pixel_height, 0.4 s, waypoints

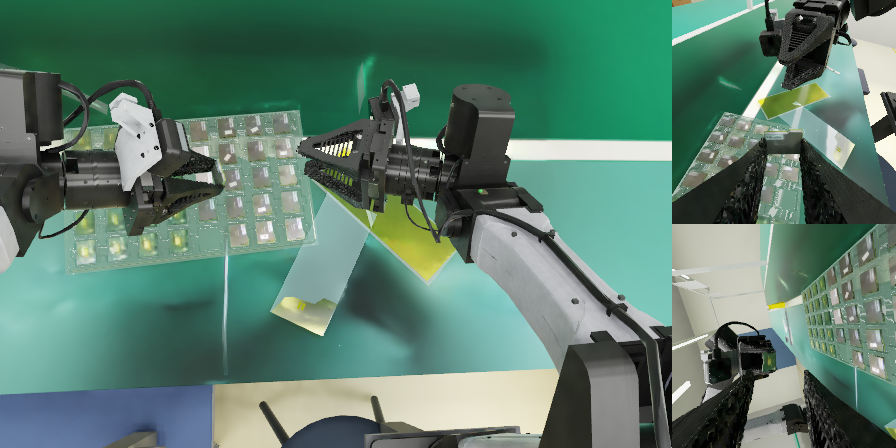R 42 560 229, -96 23 19, 19 96 -18, 44. L -72 556 200, 89 41 21, 28 -12 -95, 30. Camera 712, 12 96 26, 99 -12 0

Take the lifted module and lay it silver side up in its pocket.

R363182144494501475501 L204199127493507540494
